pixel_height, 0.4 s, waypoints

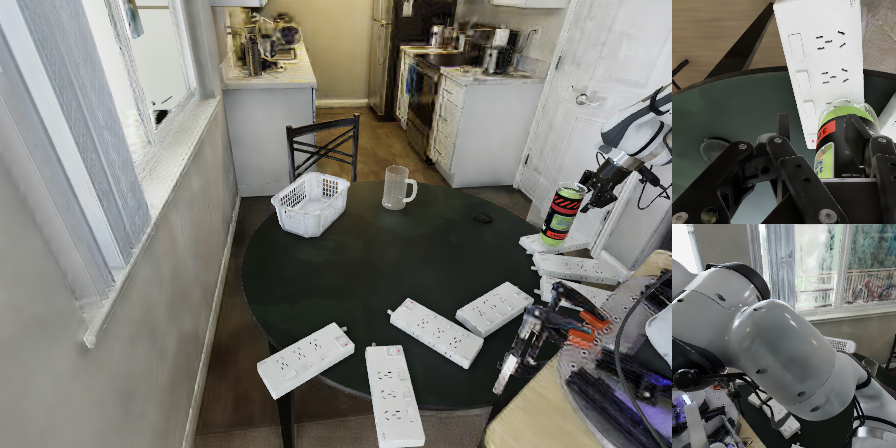R 788 585 1001, -26 95 17, 3 19 -98, 45. Camera 738, 1 55 83, 100 -1 0

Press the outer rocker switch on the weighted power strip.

R567217088509503510456
